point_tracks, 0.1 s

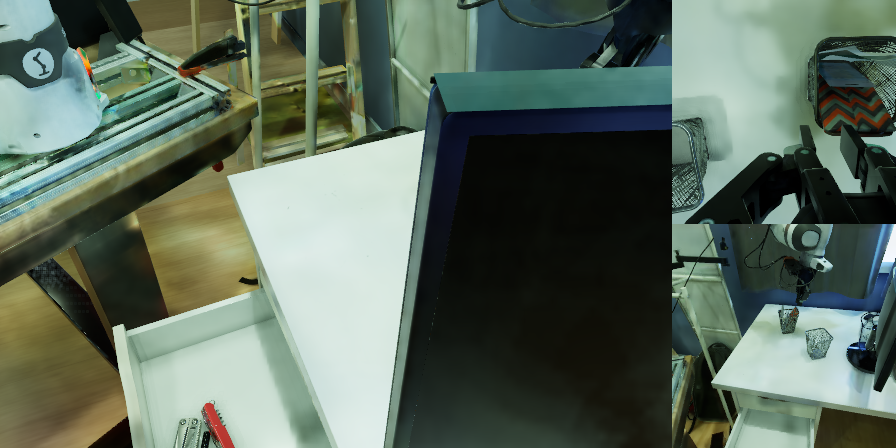R 282 -129 591, -5 58 81, 73 -54 43, 27. Camera 501, 0 -73 -68
0: (648.7, 7.5, 0.494)
1: (580.8, 116.4, 0.581)
2: (603.2, 97.5, 0.601)

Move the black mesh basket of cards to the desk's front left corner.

0: (632.1, 16.8, 0.509)
1: (568.3, 121.4, 0.597)
2: (590.7, 102.5, 0.617)
